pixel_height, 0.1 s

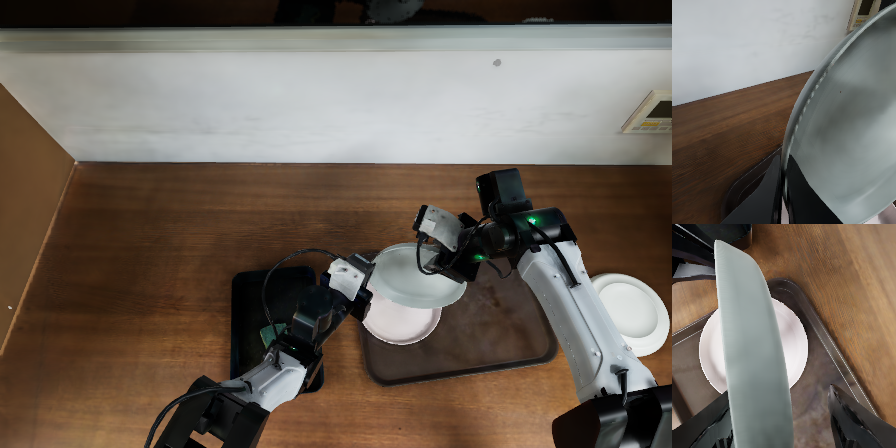R 166 730 332, -45 86 25, 40 -6 91, 53. L 49 775 326, 60 22 77, 79 -8 -60, 4. Camera 933, -2 88 48, 100 2 0

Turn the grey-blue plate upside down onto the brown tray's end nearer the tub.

R435258193497500499499 L370268157500500500496
